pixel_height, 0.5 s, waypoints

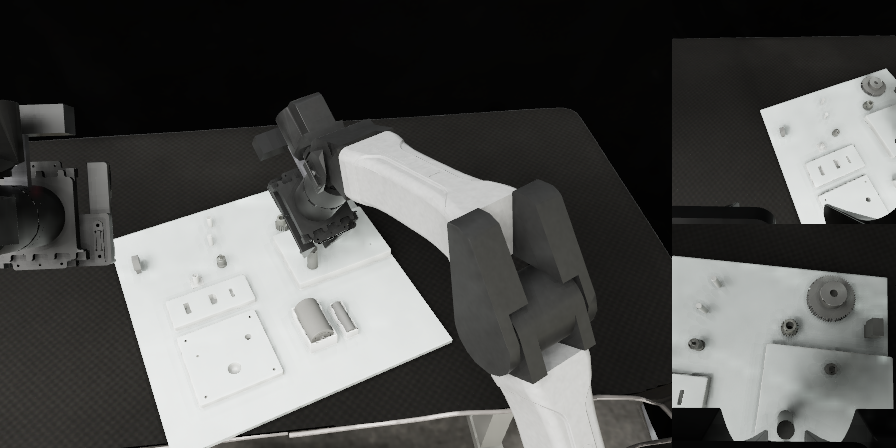R -30 643 576, -27 85 45, 85 -1 53, 32. L -283 498 438, -5 68 73, 100 0 6, 74. Camera 711, 0 72 70, 100 0 0

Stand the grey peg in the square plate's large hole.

R314257042497500500499 L074254212500500500500
